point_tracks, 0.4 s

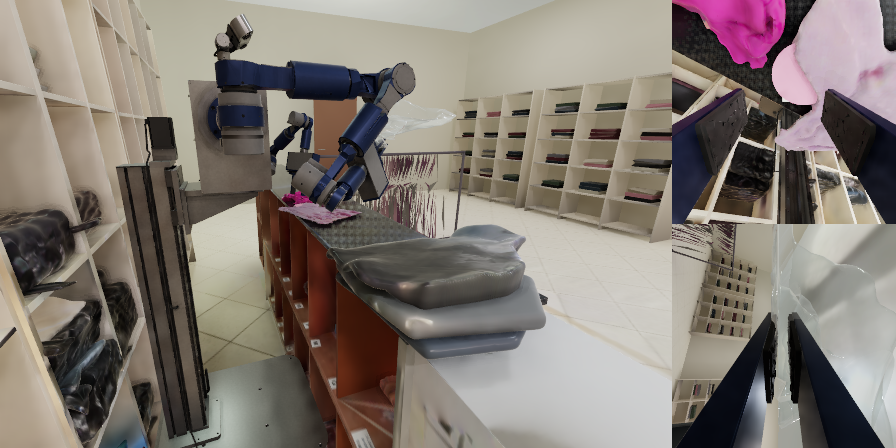R 118 -209 831, 39 -53 75, -39 -83 -39, 7. L -167 -140 1398, -15 99 7, 79 17 -59, 56. Camera 320, 0 -96 -28
0: (366.5, 162.1, 0.740)
1: (382.6, 149.1, 0.836)
2: (379.3, 139.7, 0.825)
10: (302.2, 165.1, 1.390)
11: (304.5, 193.2, 1.376)
12: (292.1, 191.3, 1.421)

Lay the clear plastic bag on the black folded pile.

0: (390.6, 172.4, 0.694)
1: (402.1, 154.6, 0.788)
2: (399.8, 147.2, 0.779)
10: (302.2, 165.1, 1.390)
11: (304.5, 193.2, 1.376)
12: (292.2, 191.3, 1.421)
